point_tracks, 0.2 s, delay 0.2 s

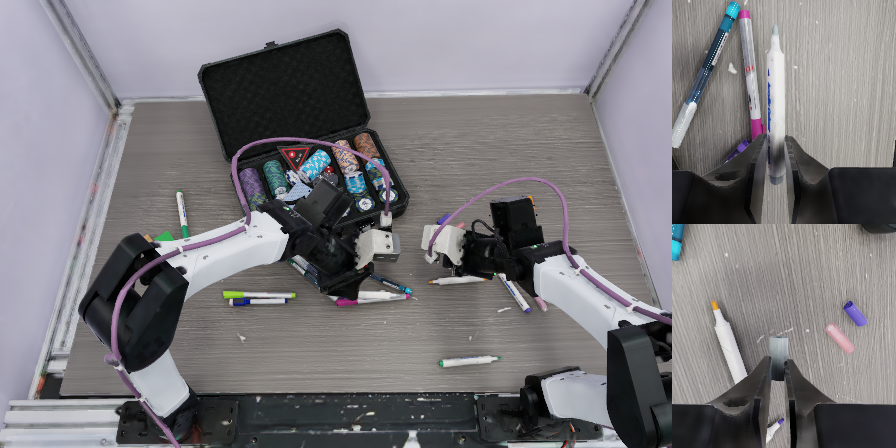R 228 62 983, -51 2 86, 16 -98 12, 11. L 34 117 938, 66 49 58, 1 76 -65, 12. Camera 951, -3 -50 -86
0: (508.3, 259.6, 0.880)
1: (456.4, 265.5, 0.981)
2: (458.6, 249.2, 0.985)
10: (308.9, 259.8, 0.869)
11: (355.4, 297.3, 0.928)
12: (354.8, 282.3, 0.948)

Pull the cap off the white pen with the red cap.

0: (531.4, 242.1, 0.890)
1: (476.6, 247.3, 0.989)
2: (478.7, 237.1, 0.993)
10: (334.7, 275.3, 0.863)
11: (381.6, 303.2, 0.930)
12: (380.2, 293.4, 0.942)
